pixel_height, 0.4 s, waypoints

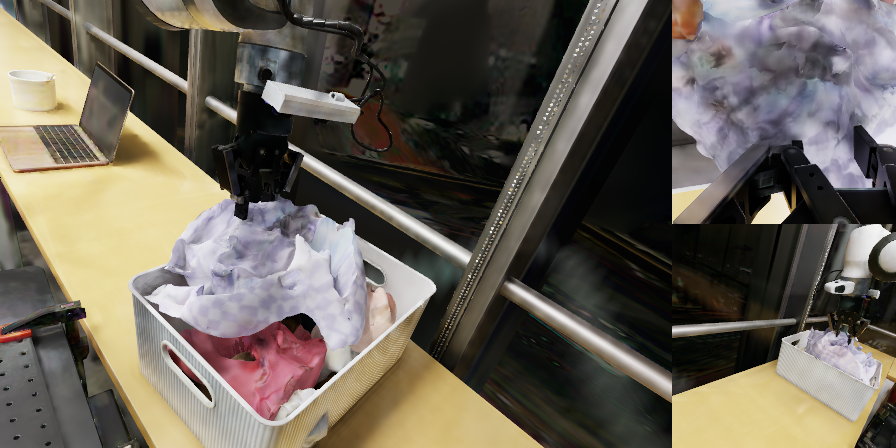R -55 289 515, 4 97 -23, -70 -14 -70, 41. Camera 538, 11 48 87, 98 -22 0

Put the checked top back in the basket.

R247154339500500500500
